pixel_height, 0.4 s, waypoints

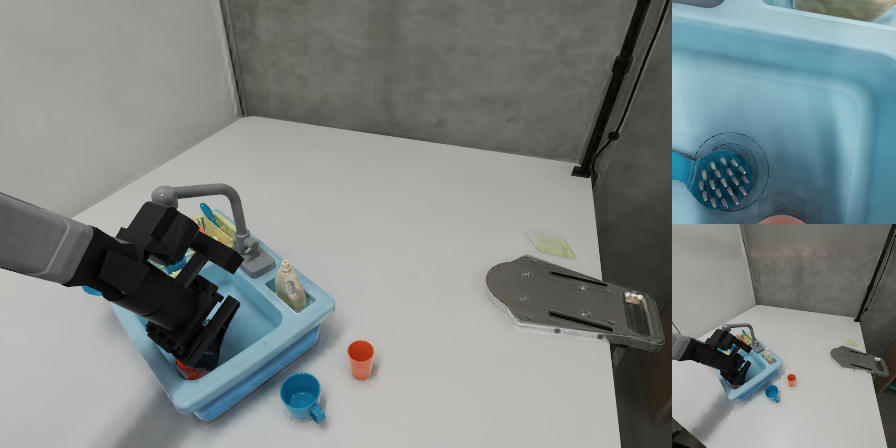R -219 492 371, 28 89 36, 79 0 -61, 52. Camera 565, -2 58 82, 100 4 0

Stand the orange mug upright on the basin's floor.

R200352074503499498494
